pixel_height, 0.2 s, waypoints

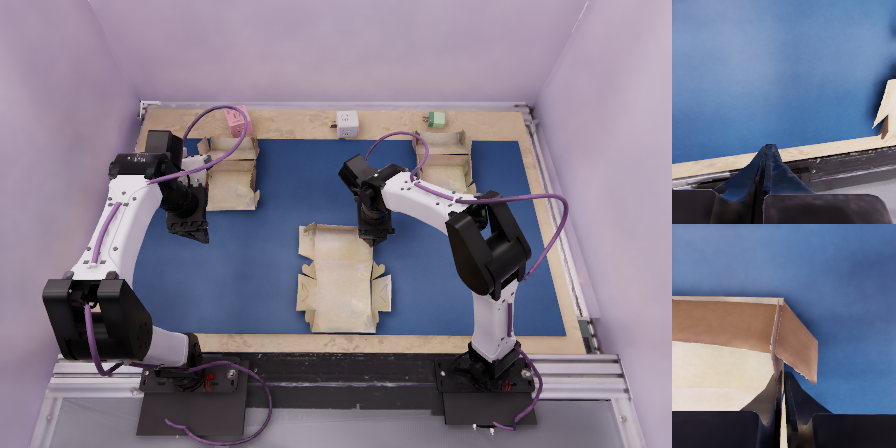R 90 922 466, 3 98 21, 100 -3 2, 1. L -269 800 415, 17 97 20, 99 -17 -1, 0. Camera 959, 0 88 48, 100 0 0

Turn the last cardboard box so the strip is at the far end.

R369236040504500503499
